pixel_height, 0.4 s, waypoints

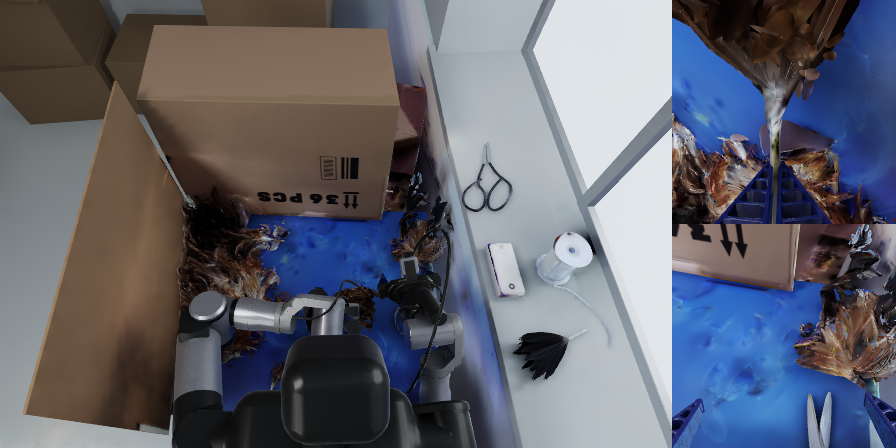R 172 1118 474, -14 57 81, 98 -3 20, 103. L -81 1175 387, -14 90 42, -1 42 -91, 6. Camera 1312, -1 87 49, 100 1 0

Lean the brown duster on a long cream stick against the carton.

L294274166558454483494
